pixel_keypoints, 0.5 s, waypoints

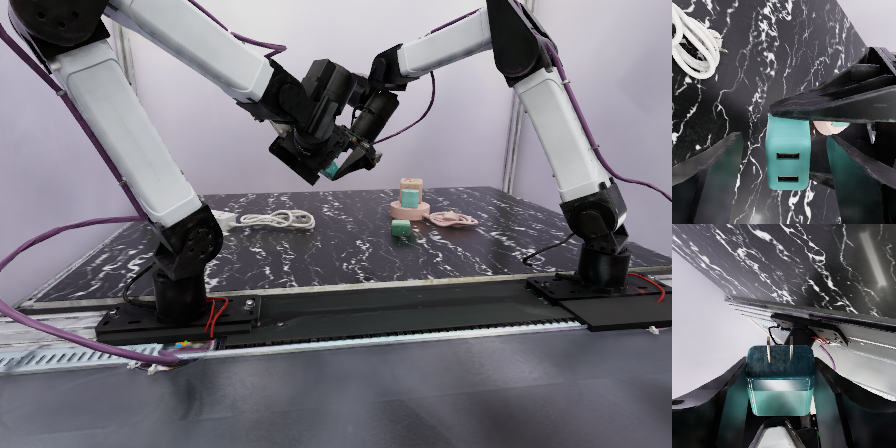R -12 -110 780, -57 82 6, 77 56 -29, 41. L -27 -117 755, -12 3 99, 61 -78 10, 59. Camera 282, 0 -95 -30

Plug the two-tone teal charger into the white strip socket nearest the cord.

R528345500491415493498423508 L494387499502382499476433500
